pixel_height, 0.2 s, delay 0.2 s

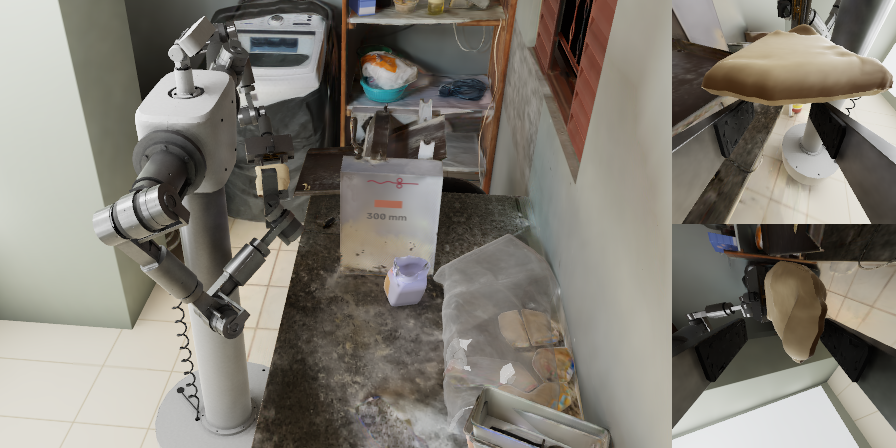R -211 1126 1839, -14 34 93, 5 94 -34, 72. L -210 1184 2020, 19 31 -93, -98 0 -19, 55. Camera 1411, 0 56 83, 100 0 0

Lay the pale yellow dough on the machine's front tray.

R292176309494508501501 L294164254506499499501
